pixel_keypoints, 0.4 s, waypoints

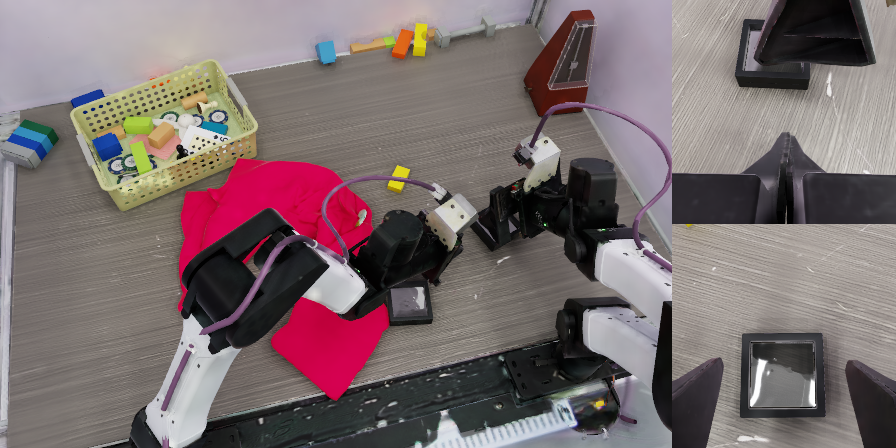R 281 -30 1051, -47 -36 81, 85 -45 29, 84. L 198 37 1024, 80 -29 53, 55 69 -46, 0. Camera 943, 0 -53 -84

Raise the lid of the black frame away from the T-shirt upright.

R721514500644493501689454499 L574565497634535493626521493
